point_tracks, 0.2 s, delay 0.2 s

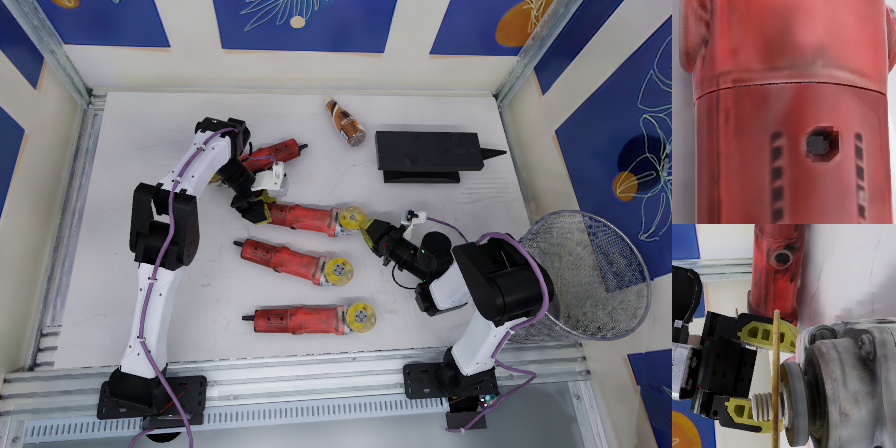R 63 5 926, -77 -53 36, 5 51 86, 1. L -159 -31 974, 49 61 62, -12 76 -64, 50. Camera 925, 9 -39 -91
0: (407.0, 255.4, 0.883)
1: (363.5, 223.8, 0.917)
2: (363.4, 228.4, 0.935)
10: (237.9, 177.2, 0.899)
11: (266.6, 222.0, 0.951)
12: (273.3, 200.7, 0.996)

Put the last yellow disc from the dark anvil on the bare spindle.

0: (407.0, 255.1, 0.884)
1: (363.7, 221.0, 0.909)
2: (363.5, 230.2, 0.944)
10: (237.9, 177.2, 0.899)
11: (268.7, 215.5, 0.964)
12: (271.4, 206.7, 0.983)
